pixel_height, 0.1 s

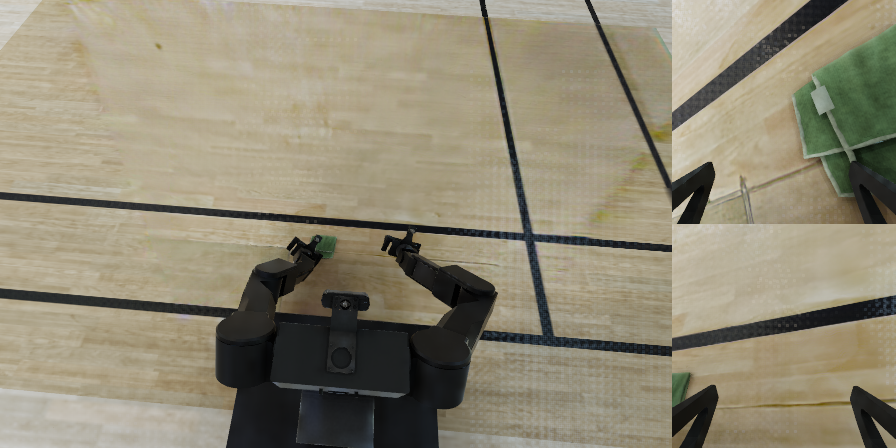R 267 1307 646, -8 63 77, 95 27 -13, 99. L -115 1417 669, -4 67 74, 79 47 -39, 99. Camera 1459, 1 88 48, 100 -1 0

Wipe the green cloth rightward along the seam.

R398241151 L314250038497501493501
